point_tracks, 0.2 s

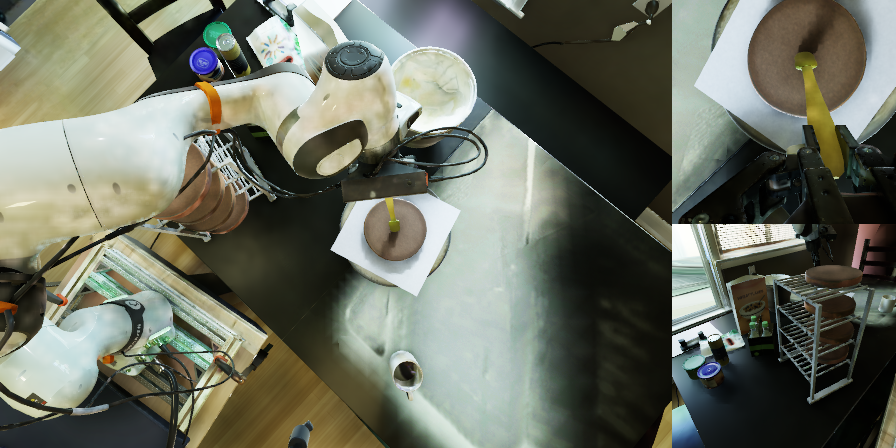R 108 -82 688, 26 33 91, -97 11 23, 21. Camera 968, -4 -11 -99
0: (378.4, 156.6, 0.580)
1: (395.7, 184.6, 0.684)
2: (376.7, 187.2, 0.693)

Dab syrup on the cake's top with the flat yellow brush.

0: (383.2, 160.7, 0.528)
1: (394.9, 191.4, 0.635)
2: (384.6, 192.9, 0.639)
